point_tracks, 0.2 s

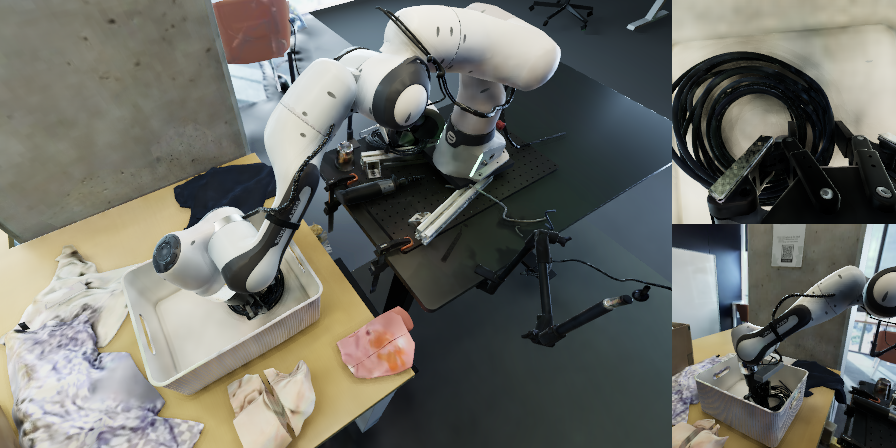R -192 198 889, 29 43 85, 47 71 -52, 43. Camera 868, 0 -60 -80
0: (235.7, 288.6, 0.786)
1: (256.5, 291.3, 0.905)
2: (265.5, 311.7, 0.872)

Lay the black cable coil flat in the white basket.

0: (235.6, 287.9, 0.783)
1: (259.6, 297.1, 0.891)
2: (262.8, 304.6, 0.879)
